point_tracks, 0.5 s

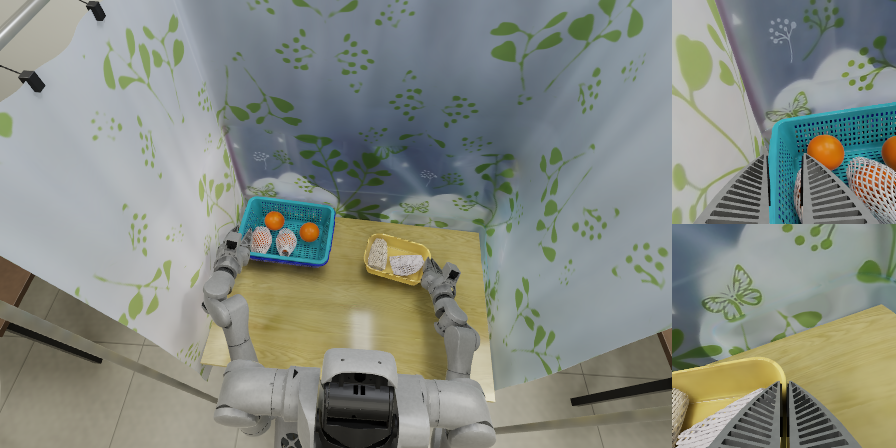R 353 139 1380, 4 -44 90, 91 38 15, 5. L -329 23 1295, 1 -52 85, 97 22 12, 34. Camera 1333, 2 -52 -85
0: (436.1, 279.1, 1.273)
1: (426.5, 259.6, 1.378)
2: (432.3, 262.0, 1.382)
10: (234.9, 250.3, 1.193)
11: (251.0, 232.2, 1.298)
12: (235.7, 228.9, 1.292)

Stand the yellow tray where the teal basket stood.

0: (452.1, 286.4, 1.267)
1: (442.8, 266.6, 1.373)
2: (447.3, 268.7, 1.376)
10: (235.0, 250.3, 1.193)
11: (251.2, 232.2, 1.298)
12: (235.6, 228.8, 1.292)
